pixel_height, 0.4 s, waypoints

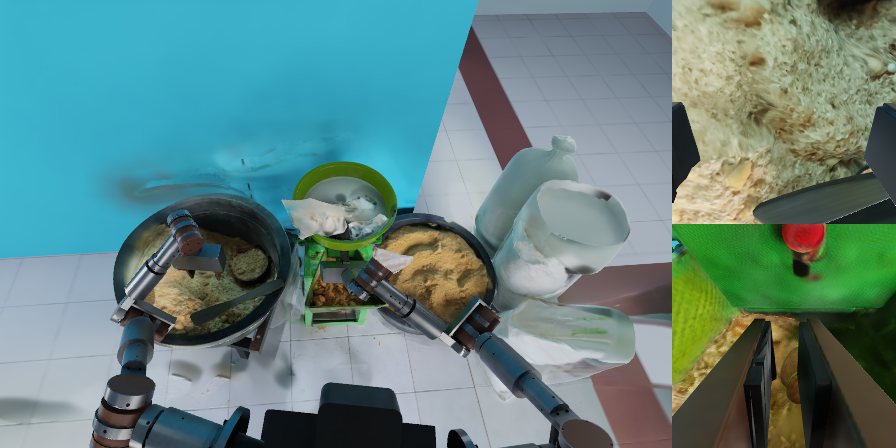R 47 1128 635, -13 72 69, 99 11 8, 10. L -363 1118 584, -1 100 0, 100 1 -7, 72. Camera 1741, 2 82 57, 100 -3 0

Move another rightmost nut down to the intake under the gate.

R339262612500500500500 L206274622
